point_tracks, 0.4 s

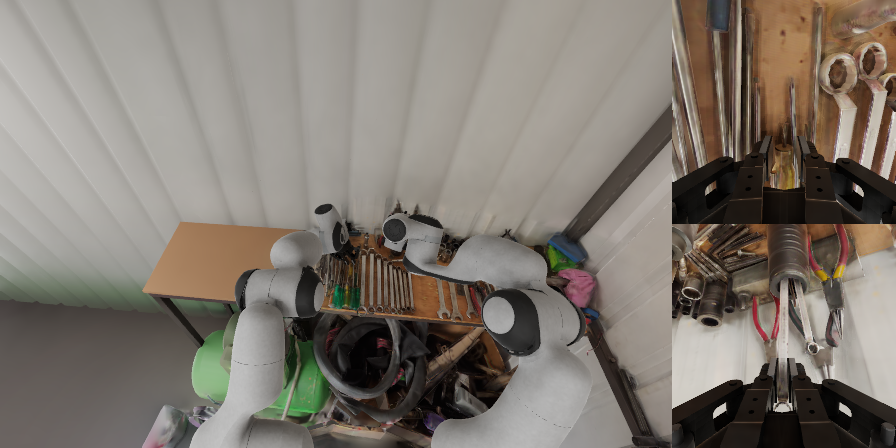R 275 -7 1228, 31 -8 95, -90 -34 27, 8. L 61 160 1348, 32 66 68, 94 -14 -31, 22. Camera 1146, 1 -66 -75
0: (402.4, 224.7, 1.114)
1: (409.2, 223.5, 1.224)
2: (402.4, 221.1, 1.232)
10: (341.4, 244.0, 1.266)
11: (354.6, 260.6, 1.341)
12: (345.4, 261.6, 1.354)

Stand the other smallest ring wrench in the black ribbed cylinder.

0: (400.6, 227.3, 1.137)
1: (405.9, 225.2, 1.248)
2: (401.0, 223.5, 1.253)
10: (341.1, 245.9, 1.270)
11: (354.2, 262.1, 1.345)
12: (345.1, 263.1, 1.358)
